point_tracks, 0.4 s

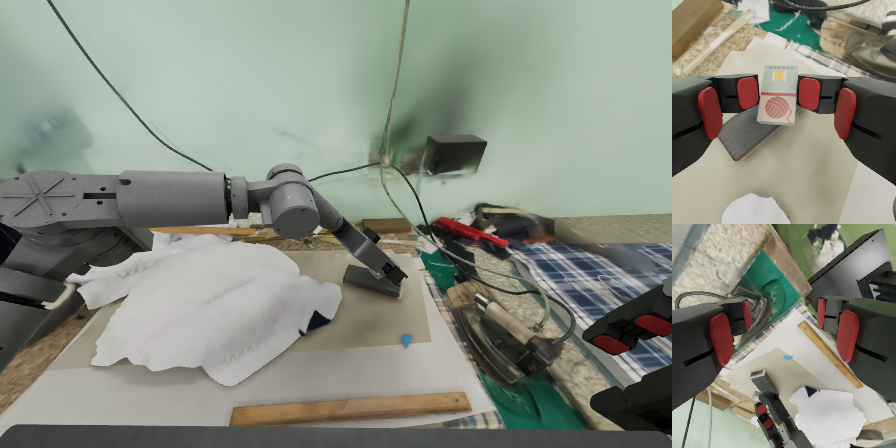R 420 229 353, -12 76 64, -62 45 -65, 106. L 156 129 698, 53 44 72, 49 53 -69, 22. Base. Camera 608, 0 -82 -58
0: (695.8, 337.9, 0.276)
1: (602.5, 340.6, 0.394)
2: (615.7, 412.4, 0.312)
10: (370.3, 252.5, 0.612)
11: (391.5, 271.0, 0.684)
12: (382.6, 261.9, 0.713)
base: (0.000, 0.000, 0.000)

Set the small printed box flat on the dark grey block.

0: (695.7, 337.8, 0.276)
1: (602.3, 340.5, 0.394)
2: (615.5, 412.3, 0.312)
10: (371.1, 253.1, 0.623)
11: (391.4, 270.9, 0.696)
12: (384.9, 263.8, 0.719)
